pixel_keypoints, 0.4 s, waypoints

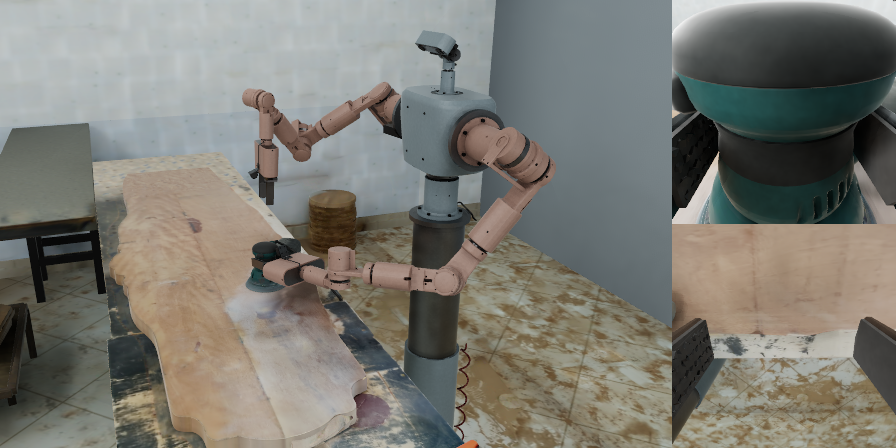R -235 -90 2242, -4 95 33, -35 -32 88, 82. L -209 105 1962, -68 -16 72, 73 -23 64, 65. Camera 886, 0 -94 -34

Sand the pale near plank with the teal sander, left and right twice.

L453560512435545505422550518
